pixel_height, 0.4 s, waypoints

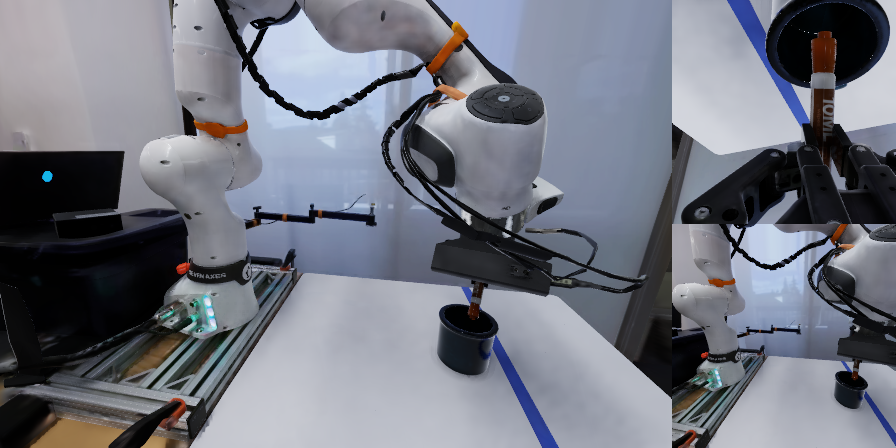R 273 239 463, 30 83 48, -85 0 53, 17. Camera 414, 0 28 96, 100 0 0

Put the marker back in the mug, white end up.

R476273178507498496483
